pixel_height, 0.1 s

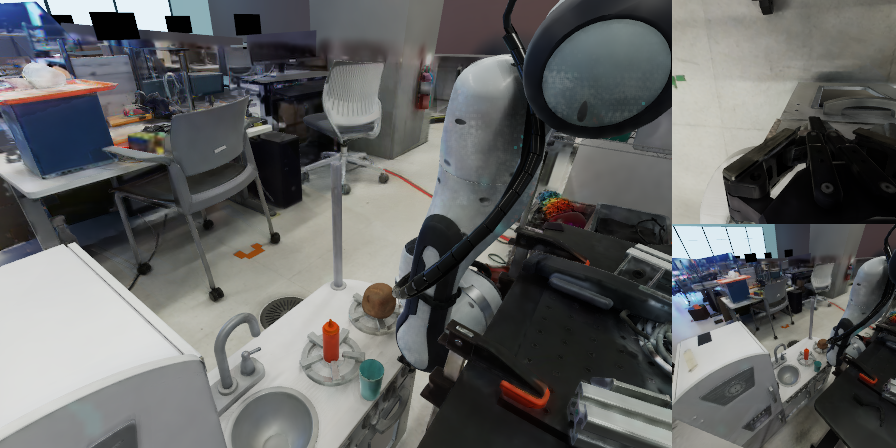R 183 654 534, 10 99 14, -61 17 -77, 0. Camera 631, 0 49 87, 100 0 0

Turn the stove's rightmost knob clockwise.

R421356005491501497540
